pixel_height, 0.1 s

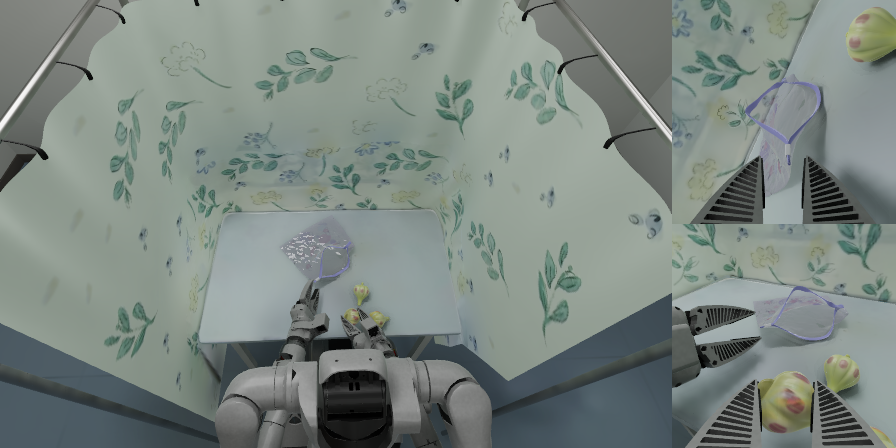R 65 1221 457, -37 53 76, 90 0 44, 54. L -72 1253 577, 17 29 94, 41 85 -34, 42. Camera 1321, 1 82 57, 100 -1 0

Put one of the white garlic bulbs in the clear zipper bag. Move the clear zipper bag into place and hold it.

R351316099500500500482 L313288065499499500501
